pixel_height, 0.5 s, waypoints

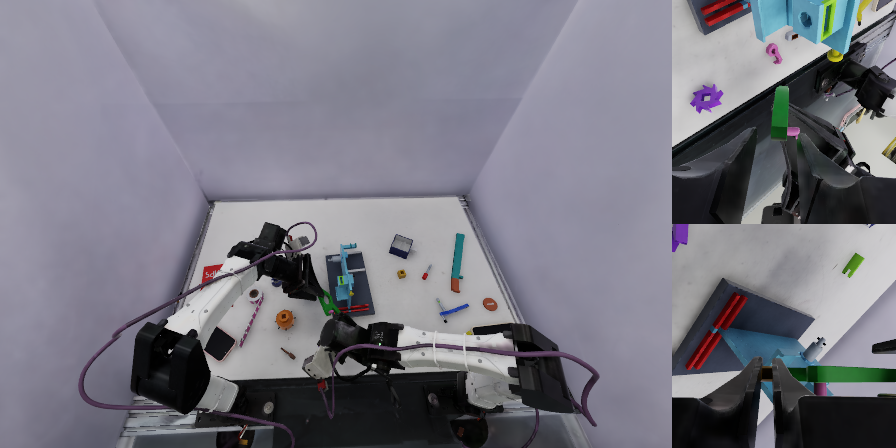R -1 744 241, -45 79 42, -64 -61 46, 10. L -56 693 299, 72 70 4, 69 -72 2, 33. Camera 878, 0 79 62, 100 0 0

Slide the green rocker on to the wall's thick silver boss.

R342315160502504493490 L281281229540478524501
